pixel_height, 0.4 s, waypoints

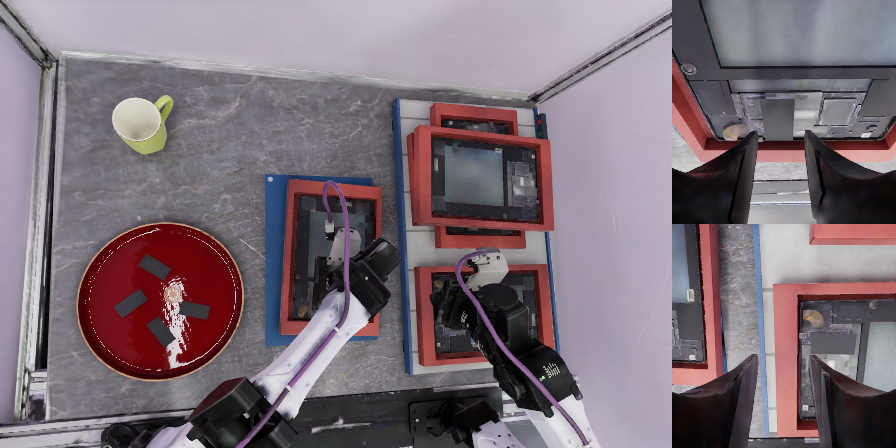R 397 749 -32, -1 83 56, 100 0 2, 39. L 186 848 -42, 0 100 3, 100 0 -4, 36. Camera 900, 23 96 13, 97 -23 0

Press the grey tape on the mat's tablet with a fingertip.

R445296151500500500501 L335300048502500496499
